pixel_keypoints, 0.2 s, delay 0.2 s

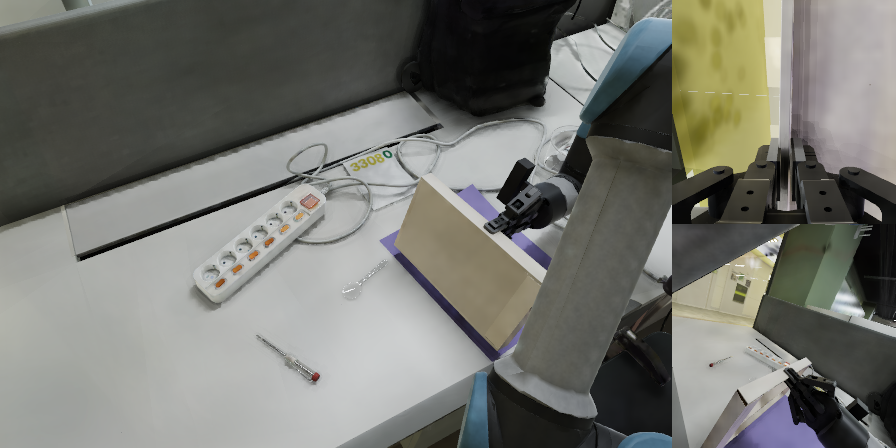R 258 8 822, -79 30 -54, -20 70 68, 6. Camera 853, 0 -61 -80

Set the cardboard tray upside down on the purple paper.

R698488527662508527656520521
